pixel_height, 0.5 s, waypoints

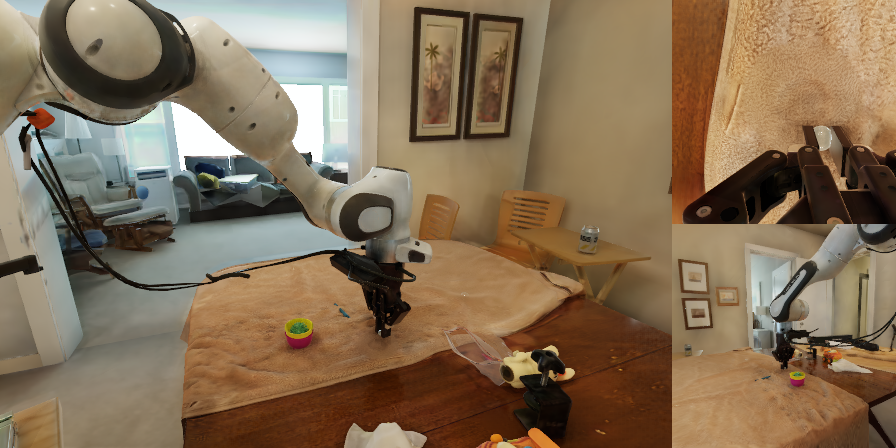R 97 410 622, -2 100 0, -52 -1 86, 18. Camera 441, 0 27 96, 100 1 0

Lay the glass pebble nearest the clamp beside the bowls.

R382319057500500499483
